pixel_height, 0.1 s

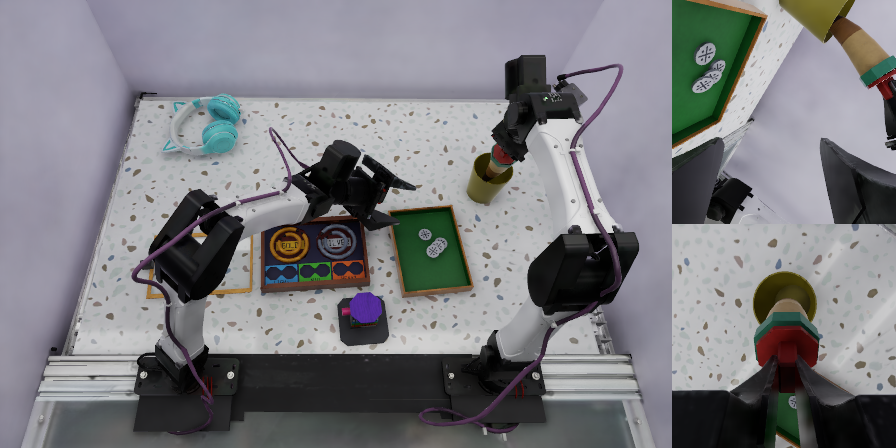R 362 730 577, 41 77 48, 61 16 -78, 14. L 147 820 498, 80 53 28, 34 -79 51, 77. Camera 964, 1 88 48, 100 -1 0

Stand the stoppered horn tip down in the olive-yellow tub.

R507148225509501498486 L401203145500500500502
